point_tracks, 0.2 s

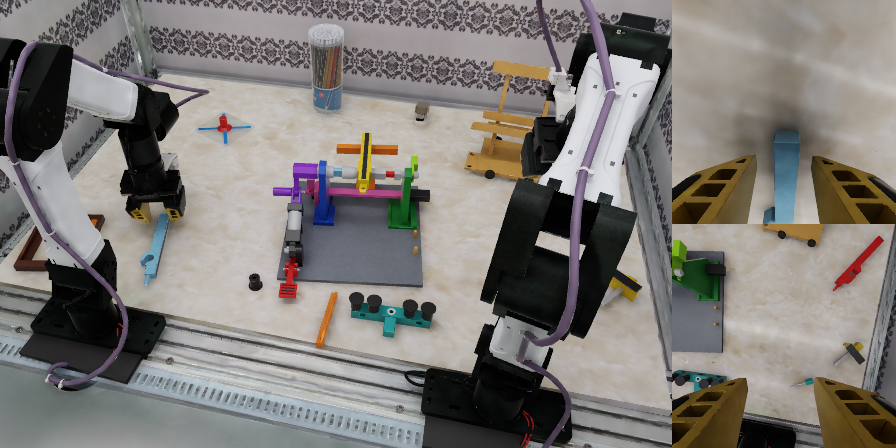R 303 -72 792, 2 36 93, 100 3 -3, 47. L -322 -13 1058, -1 71 71, 100 -3 4, 38. Camera 755, -1 -71 -70
0: (589.9, 127.2, 0.680)
1: (531.3, 171.4, 0.794)
2: (580.7, 172.6, 0.791)
10: (145.9, 165.9, 0.973)
11: (176.8, 216.3, 1.059)
12: (144.7, 217.2, 1.057)

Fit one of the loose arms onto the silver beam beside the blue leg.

0: (589.9, 127.1, 0.680)
1: (531.1, 171.4, 0.794)
2: (580.9, 172.6, 0.791)
10: (148.9, 170.1, 0.980)
11: (178.1, 220.6, 1.065)
12: (145.7, 220.9, 1.063)
